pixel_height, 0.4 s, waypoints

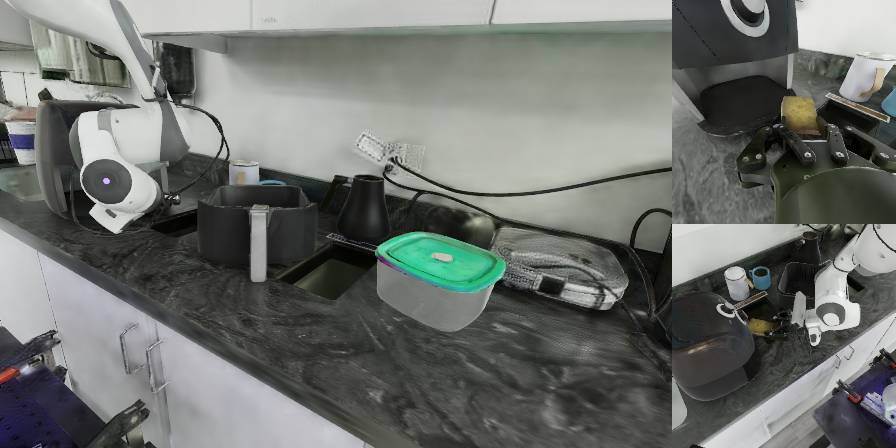R -441 276 816, -27 38 89, 96 0 29, 57. Camera 336, 3 35 94, 100 -8 0

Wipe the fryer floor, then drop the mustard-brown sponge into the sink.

R153193058499473500460
